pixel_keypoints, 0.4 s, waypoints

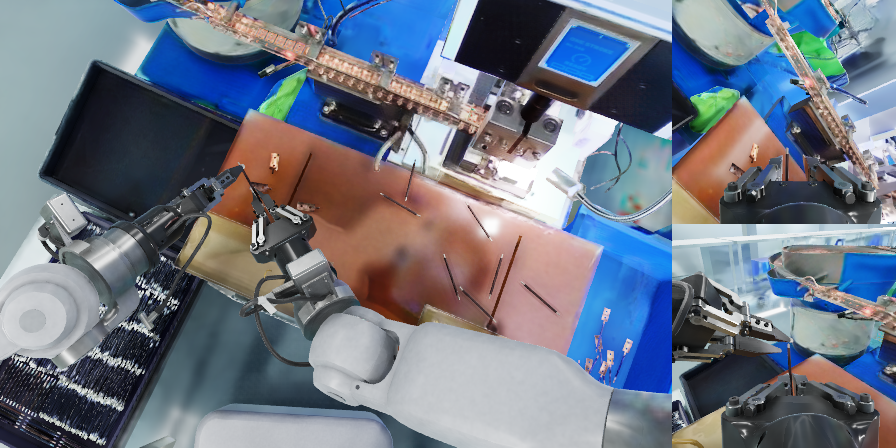R -117 -46 714, -47 -64 61, 86 -49 14, 4. L -145 -73 697, 52 -55 66, 64 -27 -72, 23. Camera 771, 0 -27 -96

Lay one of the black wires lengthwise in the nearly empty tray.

R450525495411448496422439495 L348481519414408519401422514
